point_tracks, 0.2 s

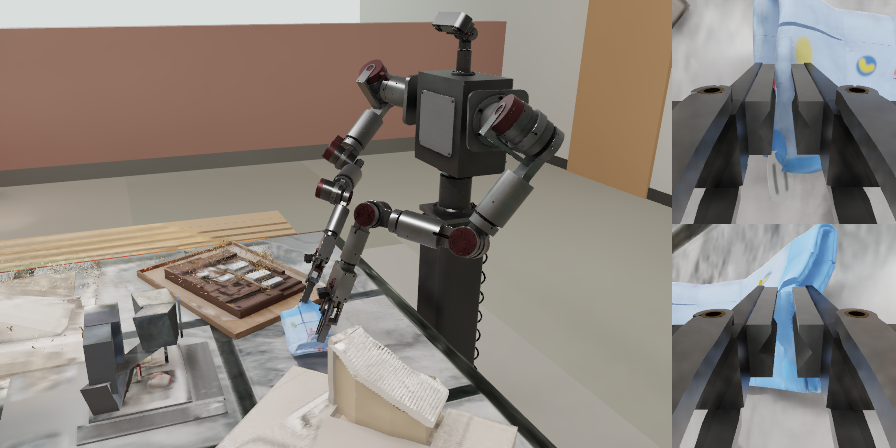R -93 221 1823, -37 88 -31, -21 25 95, 8. L -40 295 1626, -33 91 23, -25 -32 91, 9. Camera 943, 0 -94 -34
0: (320.0, 262.0, 1.860)
1: (305.8, 297.4, 1.809)
2: (304.3, 298.7, 1.836)
10: (336.0, 294.7, 1.598)
11: (319.8, 332.0, 1.639)
12: (322.2, 337.2, 1.613)

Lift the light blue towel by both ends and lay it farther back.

0: (316.8, 264.4, 1.857)
1: (302.2, 300.0, 1.811)
2: (301.2, 300.9, 1.830)
10: (331.6, 297.5, 1.596)
11: (315.8, 335.5, 1.634)
12: (317.4, 339.2, 1.615)
